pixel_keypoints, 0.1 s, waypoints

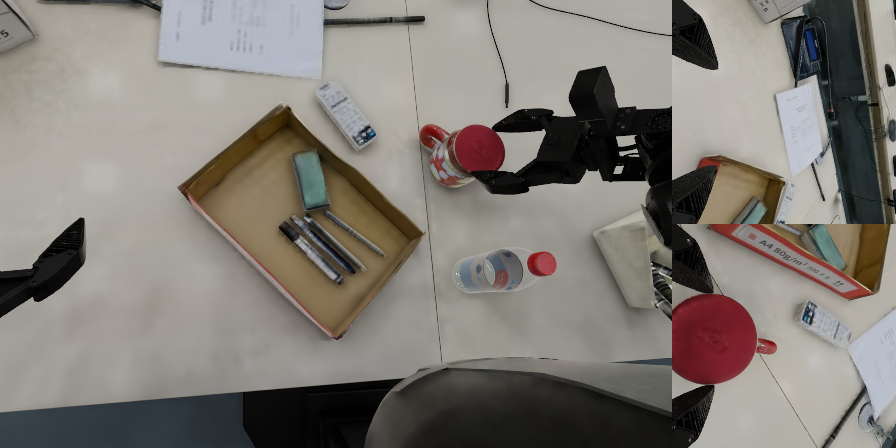R 242 -123 687, -63 -13 77, 47 -85 25, 90. L -322 -26 450, 18 -65 74, 93 35 8, 92. Camera 706, 15 -19 -97

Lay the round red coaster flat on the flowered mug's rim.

R709390507626425509648356503
